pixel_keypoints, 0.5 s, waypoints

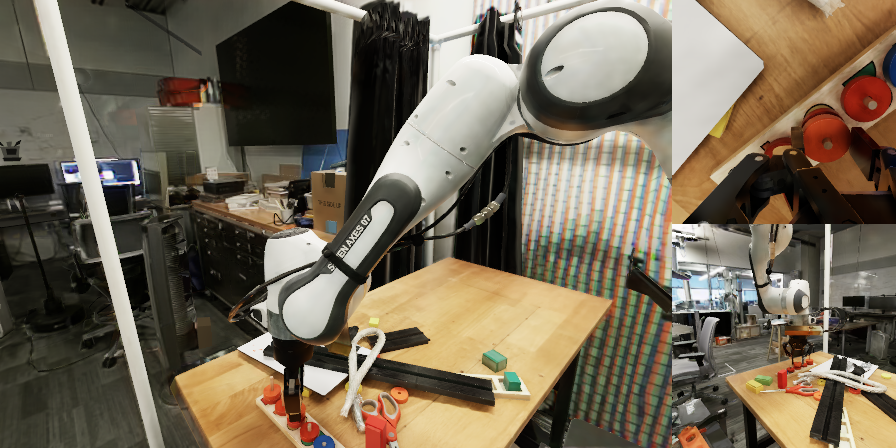R -75 347 622, 3 97 24, 6 24 -97, 36. Camera 530, -3 -97 -24

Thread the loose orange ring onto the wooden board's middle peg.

R457693502462754515460800486
